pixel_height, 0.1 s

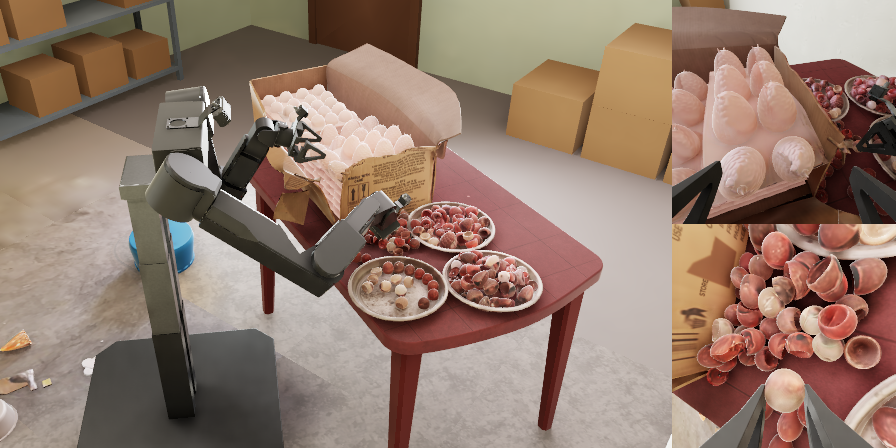R 123 1137 1624, 2 85 52, 63 40 -67, 29. L -48 953 1791, 92 37 13, 14 1 -99, 99. Camera 1217, 0 56 83, 100 0 0

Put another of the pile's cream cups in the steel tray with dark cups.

R379236081498507501495
